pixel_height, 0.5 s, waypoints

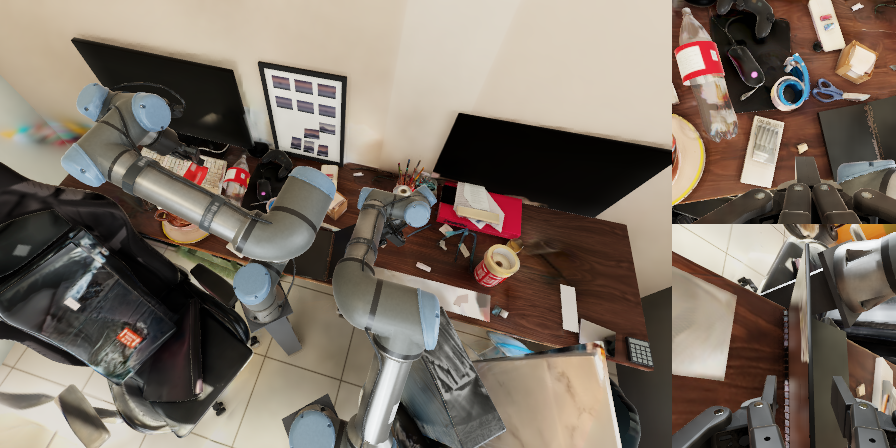R 78 1077 532, -73 61 -31, -67 -74 11, 40. L -403 747 647, 37 90 23, 90 -28 -34, 0. Camera 1194, 0 86 50, 100 0 0

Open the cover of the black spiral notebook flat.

R362249101499500495501 L200162447500500500499
